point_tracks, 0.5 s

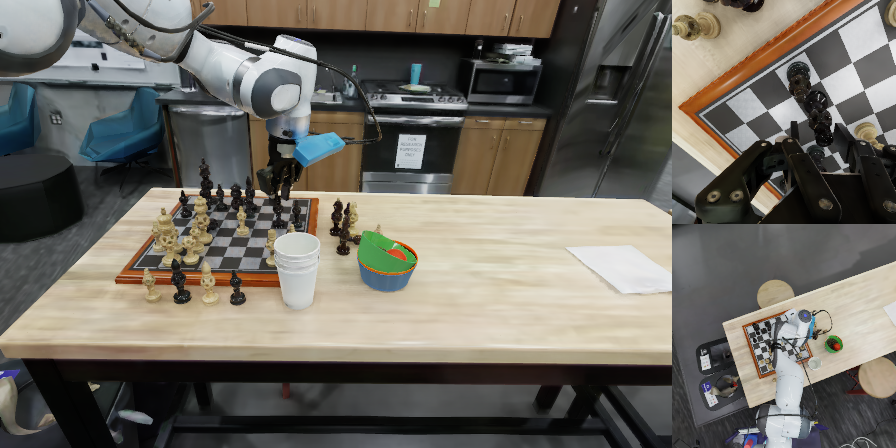R -132 -60 864, -18 80 57, -56 40 -73, 40. Camera 467, 3 -87 -49
0: (284.3, 151.6, 0.795)
1: (287.6, 194.1, 0.886)
2: (270.5, 203.1, 0.842)

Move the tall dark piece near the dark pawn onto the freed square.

0: (261.9, 99.0, 0.711)
1: (273.9, 154.7, 0.794)
2: (253.5, 162.2, 0.750)
